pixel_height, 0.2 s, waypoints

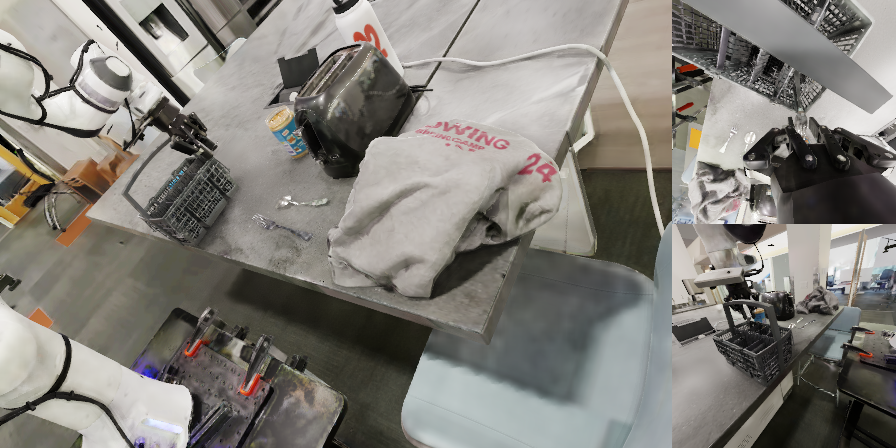R -608 373 922, 19 98 -4, 8 2 100, 35. Camera 509, -36 60 72, 86 52 0

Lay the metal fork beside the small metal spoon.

R211151134501499499465
